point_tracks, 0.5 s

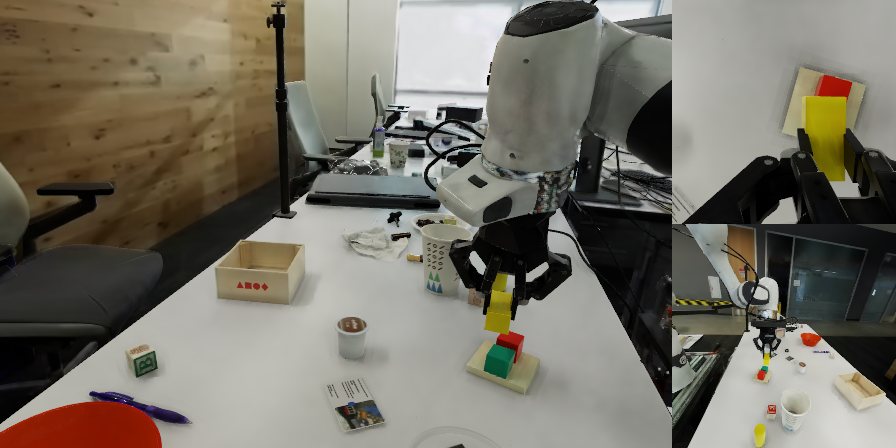R 208 104 576, 8 81 58, 94 14 -33, 27. Camera 400, 1 -94 -34
0: (513.4, 229.8, 0.506)
1: (480.5, 301.9, 0.584)
2: (519.7, 309.2, 0.568)

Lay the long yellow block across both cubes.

0: (517.0, 233.8, 0.523)
1: (501.6, 306.5, 0.594)
2: (517.9, 310.7, 0.584)
